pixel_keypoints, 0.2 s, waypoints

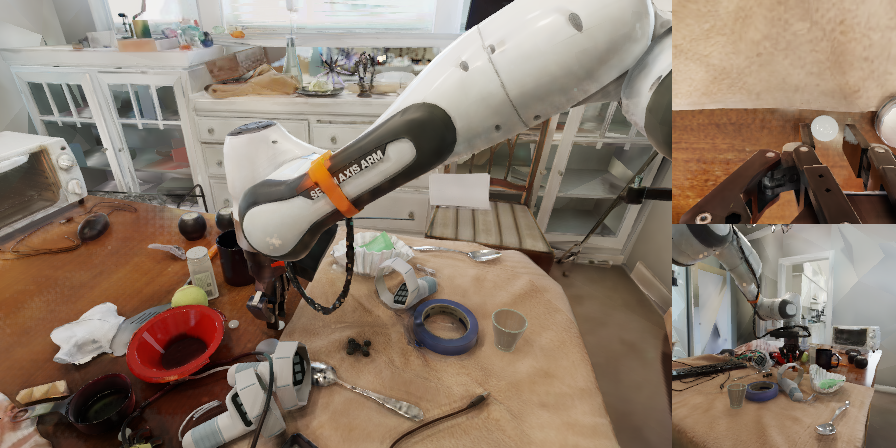R -107 167 670, 2 86 51, -28 50 -82, 29. Camera 507, -1 -86 -51

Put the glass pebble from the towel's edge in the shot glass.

R437564505449627507437659501
